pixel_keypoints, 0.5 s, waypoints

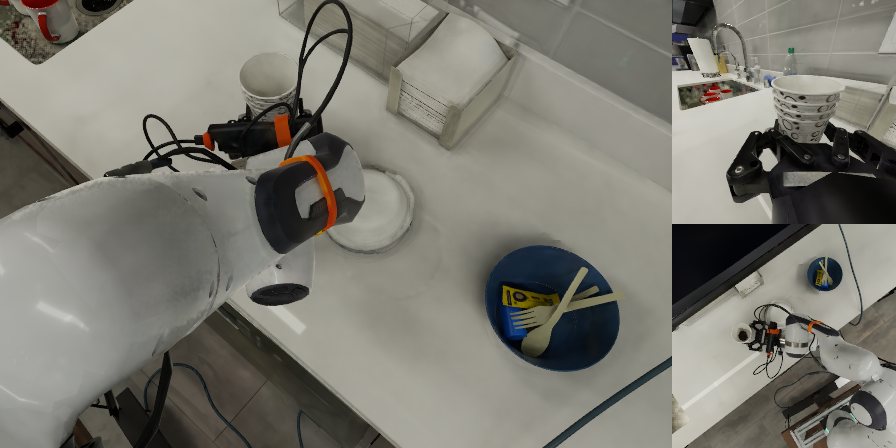R -96 -185 808, -9 -78 62, 100 -9 4, 76. Camera 731, 0 -45 -89

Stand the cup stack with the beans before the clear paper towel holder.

R444409527415335526472330526
